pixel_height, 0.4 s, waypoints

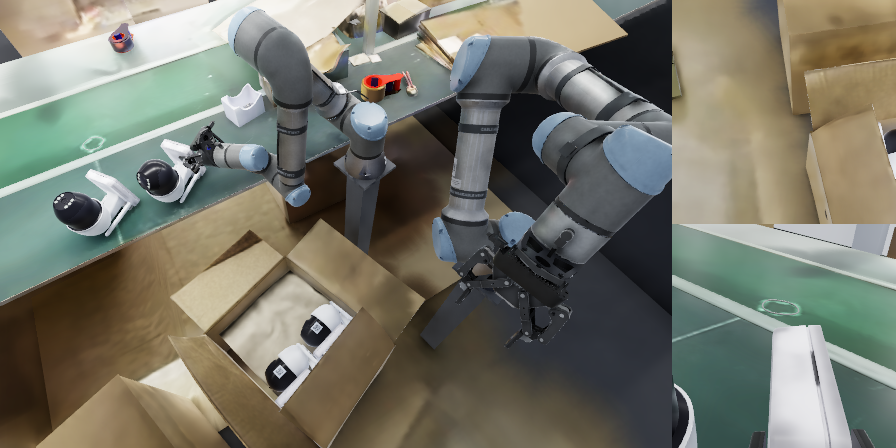R -497 885 831, -87 33 37, 34 -13 93, 44. L 229 557 166, -36 86 -36, -67 3 75, 88. Camera 995, 0 85 53, 100 0 0

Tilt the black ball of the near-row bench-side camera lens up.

R180141197488502480501
